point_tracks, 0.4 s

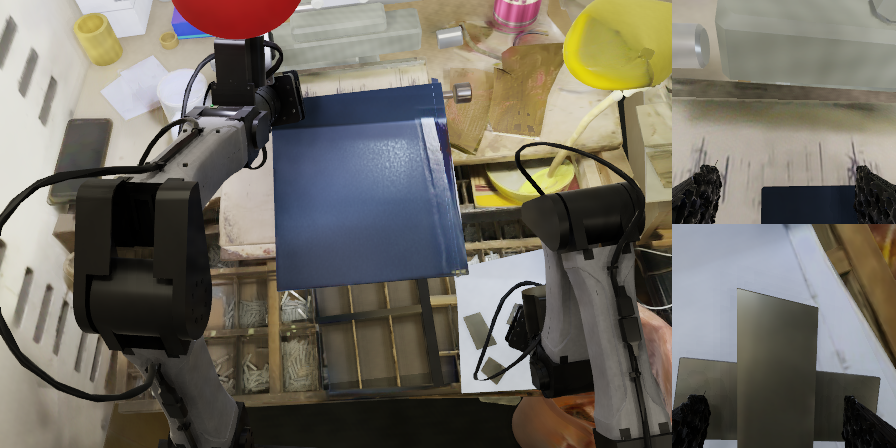R 351 172 1050, 24 -11 96, 92 34 -19, 64. L -93 -194 914, 12 -38 92, 97 -14 -18, 61. Camera 816, -8 -51 -86
0: (548.0, 346.0, 0.935)
1: (517.6, 315.9, 1.059)
2: (565.9, 333.9, 1.042)
10: (254.4, 109.9, 0.804)
11: (300.1, 88.4, 0.907)
12: (247.9, 98.1, 0.922)

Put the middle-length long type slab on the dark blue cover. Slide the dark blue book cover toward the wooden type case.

0: (547.0, 346.6, 0.940)
1: (517.1, 316.5, 1.064)
2: (564.6, 334.2, 1.048)
10: (256.6, 120.3, 0.816)
11: (301.4, 101.2, 0.921)
12: (250.8, 110.0, 0.935)
